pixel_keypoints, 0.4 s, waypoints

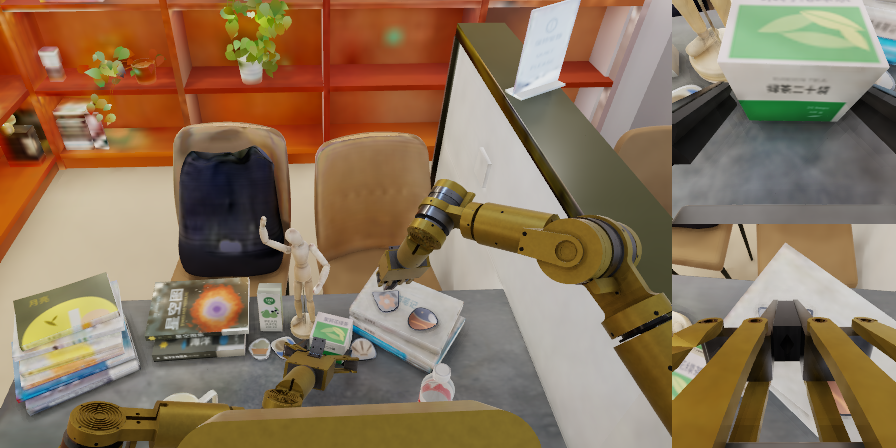R 121 139 1190, -7 33 94, 99 -9 10, 0. L -19 287 1189, 18 1 98, 97 17 -18, 91. Camera 1014, 1 -76 -65

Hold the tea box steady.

R561571500548590500556589500 L482703506516691506470676505
